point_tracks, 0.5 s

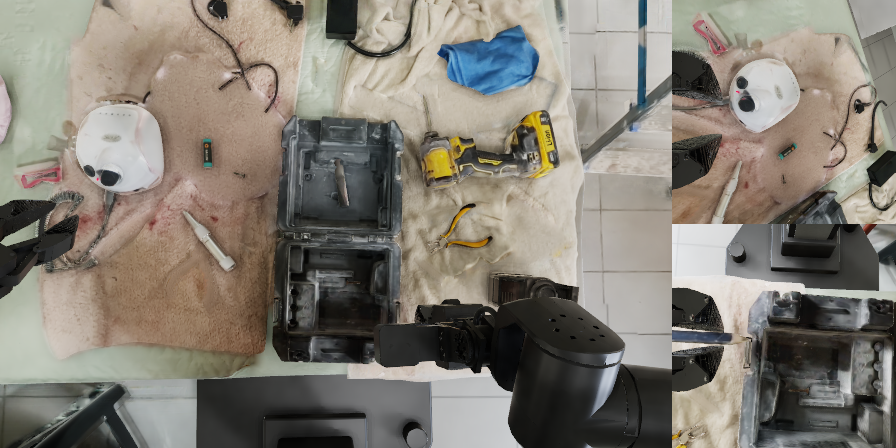R 132 162 777, -20 13 97, -4 -99 12, 14. L -372 -13 671, 24 -43 87, 88 47 -1, 32. Camera 860, 4 -8 -100
0: (453.2, 334.0, 0.661)
1: (421.0, 338.2, 0.775)
2: (419.7, 316.4, 0.780)
10: (-15.1, 257.9, 0.566)
11: (77.5, 223.4, 0.671)
12: (43.7, 205.3, 0.671)

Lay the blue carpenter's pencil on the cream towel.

0: (459.5, 340.6, 0.717)
1: (428.8, 335.8, 0.834)
2: (428.3, 323.8, 0.835)
10: (-15.1, 257.8, 0.566)
11: (77.5, 223.4, 0.671)
12: (43.7, 205.3, 0.671)
